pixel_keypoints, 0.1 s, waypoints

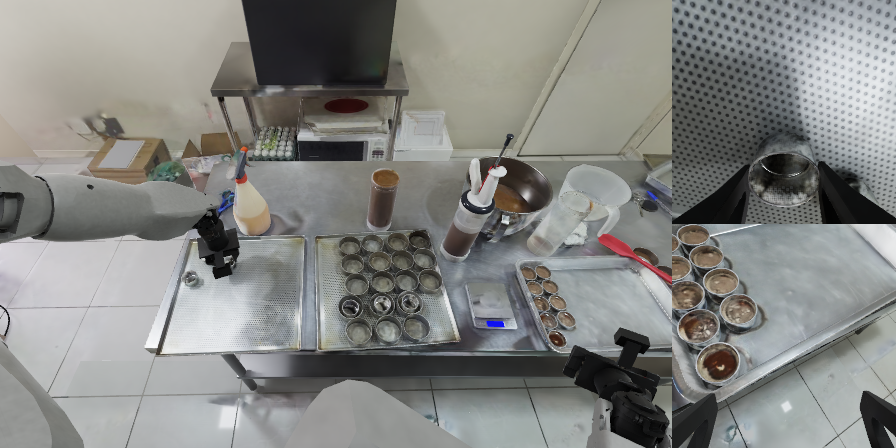R 558 288 697, 47 -9 88, 86 29 -43, 89. L -307 104 935, 1 63 78, -94 27 -20, 41. Base. Head 31 51. Camera 825, 0 -63 -78

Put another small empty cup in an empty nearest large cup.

R779750501733687500795723501 L377518491379560493399551491 B500500499 E500499
